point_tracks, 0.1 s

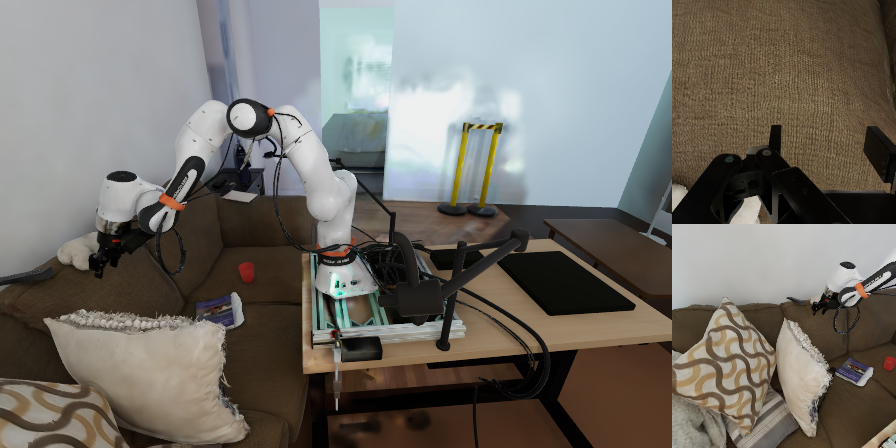R -737 148 1039, -41 83 39, -7 40 -92, 63. Camera 992, 0 -90 -43
0: (111.6, 239.8, 0.993)
1: (115.4, 263.4, 1.077)
2: (96.7, 277.1, 1.001)

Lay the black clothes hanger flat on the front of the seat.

0: (122.1, 243.7, 0.998)
1: (128.8, 267.6, 1.084)
2: (111.1, 280.0, 1.017)
